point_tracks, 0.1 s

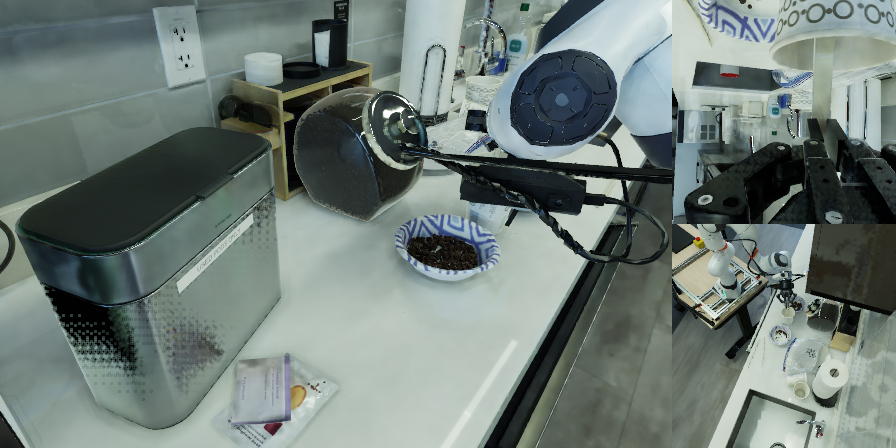R 259 -142 643, 28 -15 95, -95 -17 25, 11. Camera 401, 1 -84 -54
0: (521.0, 122.3, 0.529)
1: (521.6, 129.5, 0.639)
2: (499.8, 127.2, 0.647)

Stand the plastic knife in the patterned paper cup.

0: (514.0, 127.5, 0.538)
1: (513.1, 132.3, 0.649)
2: (498.9, 130.6, 0.654)
